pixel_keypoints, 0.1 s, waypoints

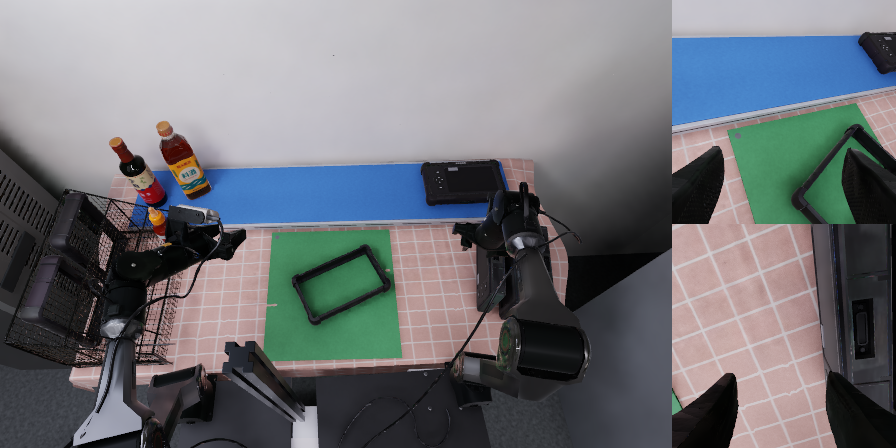R 320 54 891, 3 40 92, 95 27 -14, 47. L -223 18 807, 48 -29 83, 88 16 -45, 65. Camera 965, -2 -51 -86

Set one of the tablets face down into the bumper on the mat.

R676502503640529502674538503 L345544500409518499375508502
